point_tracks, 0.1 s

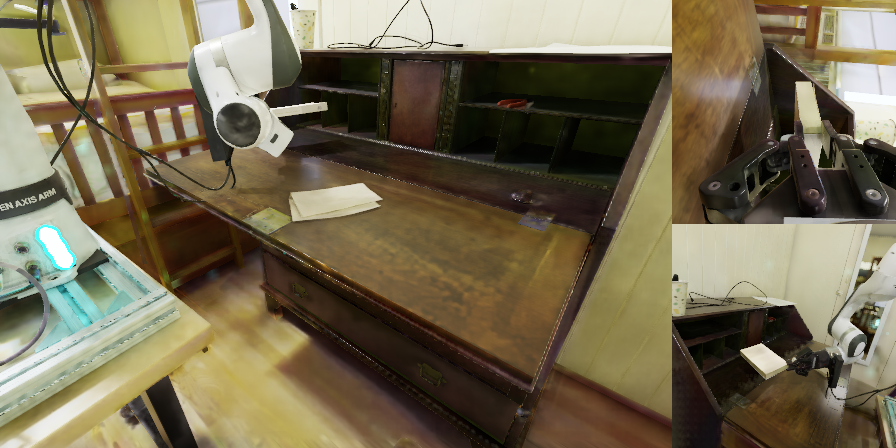R -196 -278 838, -13 -35 93, -12 -92 -37, 22. Camera 285, -2 -87 -49
0: (254.8, 117.9, 0.726)
1: (261.3, 124.1, 0.845)
2: (257.9, 106.8, 0.830)

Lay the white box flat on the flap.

0: (234.3, 128.1, 0.682)
1: (240.4, 134.4, 0.799)
2: (238.1, 126.1, 0.793)
